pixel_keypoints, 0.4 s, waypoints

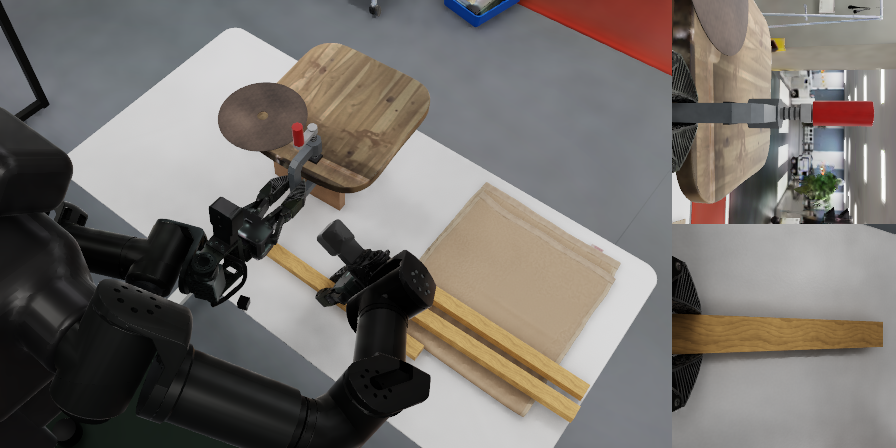R -17 127 1415, -44 14 89, 63 -66 42, 30. L -72 -75 1306, 56 -66 50, 83 47 -32, 14. Camera 1270, -1 -54 -84

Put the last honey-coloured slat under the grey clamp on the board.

R522583483491595489497584480 L421503500466443502457436498
